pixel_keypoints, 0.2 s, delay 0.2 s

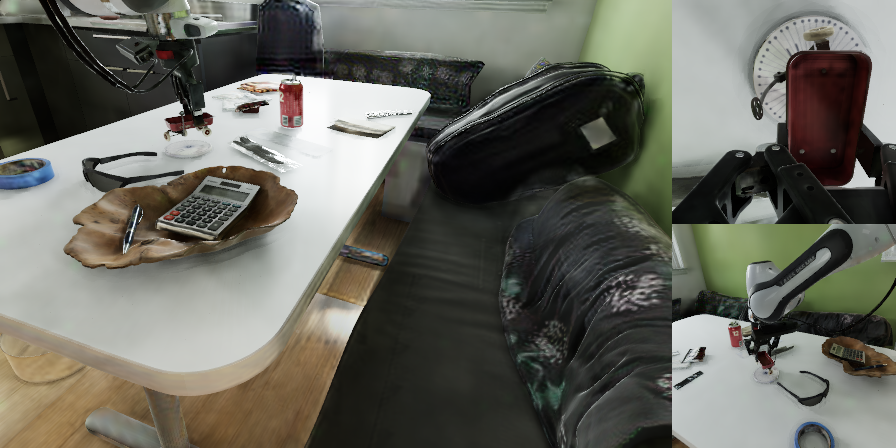R -321 -239 886, 4 82 57, -60 -44 67, 51. Camera 328, 4 -86 -51

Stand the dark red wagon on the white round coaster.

R345260502361346514356340485
